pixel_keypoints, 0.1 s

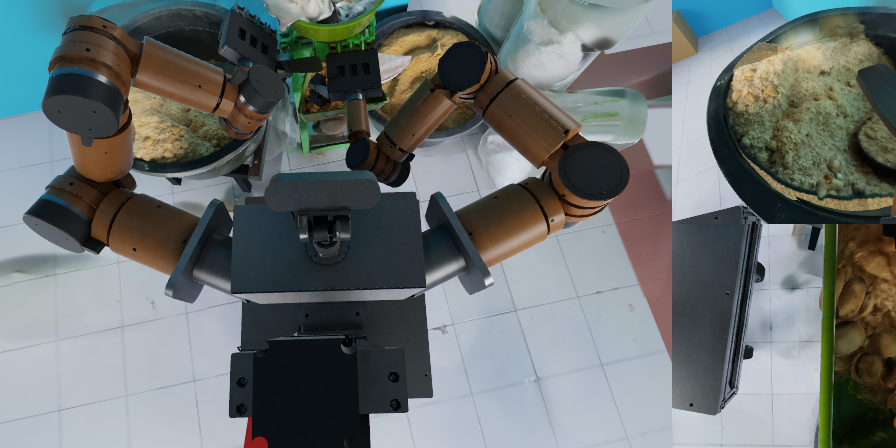R -2 -367 1101, -16 26 95, -54 79 -30, 28, tips -95 -80 143, -91 -105 140, -65 -121 144, -37 -90 42, -19 -109 35. L -234 -410 1066, -46 28 84, -45 -89 6, 25, tips -94 78 145, -101 119 143, -61 115 141, -37 91 42, -18 109 36. Camera 1591, -1 -25 -97

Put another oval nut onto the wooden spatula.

R506256501503292500496307502t500500500i500500499m500500500r500500500l500500500 L425222500409259500414277500t500500500i500500500m500500500r500500500l500500500
